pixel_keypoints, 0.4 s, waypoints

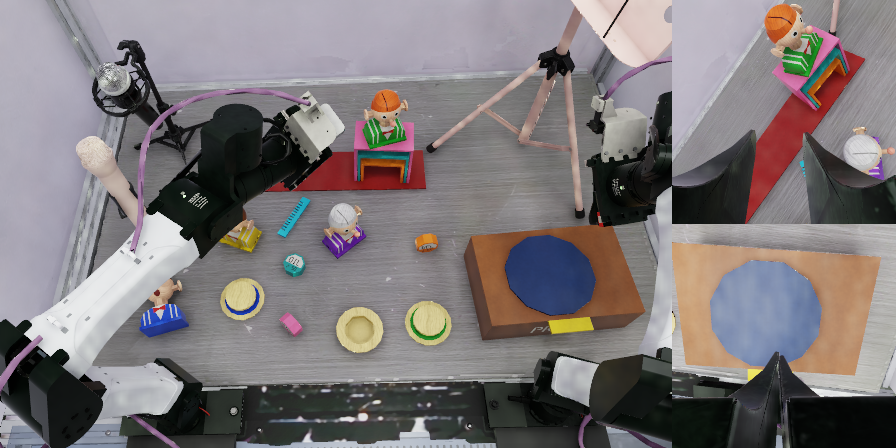R 389 -13 800, -5 3 100, 99 -15 6, 0. L -34 -125 809, 64 -49 59, 60 80 2, 32. Camera 957, -4 -49 -87

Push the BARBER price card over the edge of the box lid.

R808486639768541604780539602 L492462617556443588549399569
